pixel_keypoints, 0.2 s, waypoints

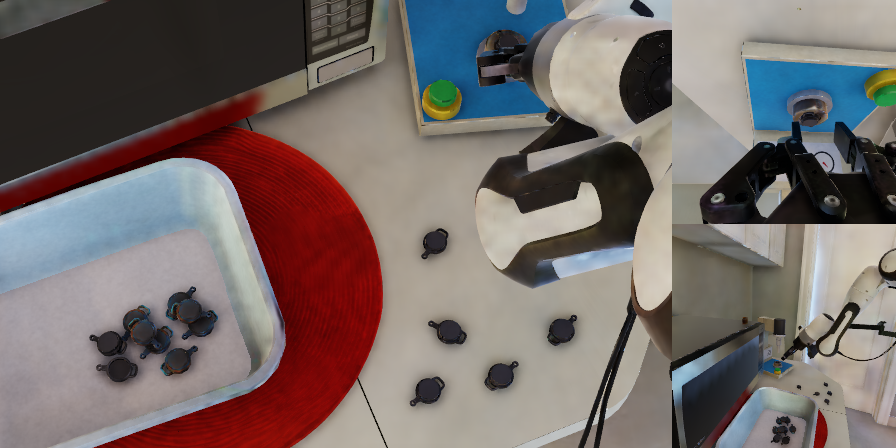R 186 -164 1067, -11 -21 97, -98 16 -8, 37. Camera 954, 0 -47 -88

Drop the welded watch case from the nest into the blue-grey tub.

R726262497714246498662257498
